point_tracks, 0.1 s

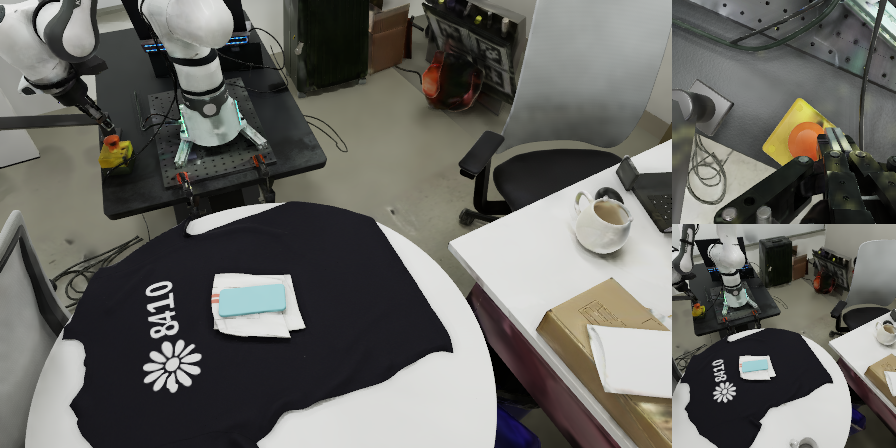R -588 -255 1237, 26 43 86, 70 53 -48, 0. Camera 883, -1 -67 -74
0: (73.7, 93.9, 1.134)
1: (106.0, 123.3, 1.242)
2: (109.6, 126.7, 1.232)

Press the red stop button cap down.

0: (76.3, 96.9, 1.150)
1: (107.2, 126.3, 1.257)
2: (110.9, 129.6, 1.248)
